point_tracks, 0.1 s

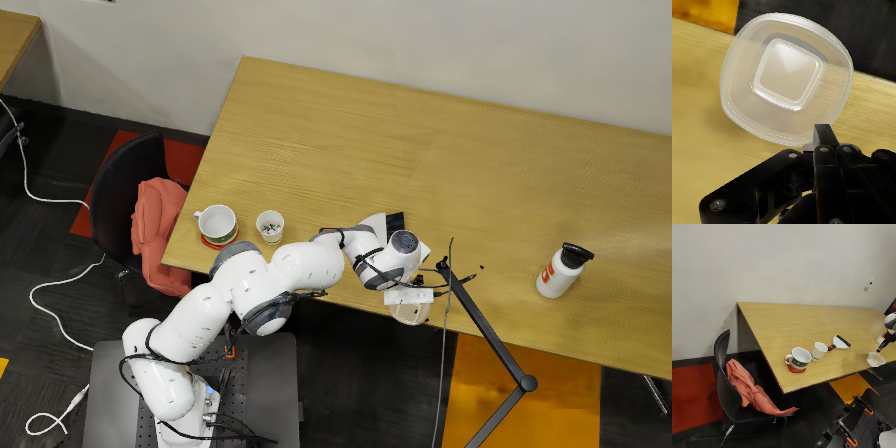R 196 197 1913, 7 46 89, -100 5 5, 0. Camera 1928, 0 -45 -89
0: (402.3, 274.4, 1.806)
1: (404.7, 289.7, 1.912)
2: (398.0, 290.0, 1.913)

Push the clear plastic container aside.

0: (412.3, 278.0, 1.810)
1: (412.6, 293.6, 1.916)
2: (405.9, 293.0, 1.917)
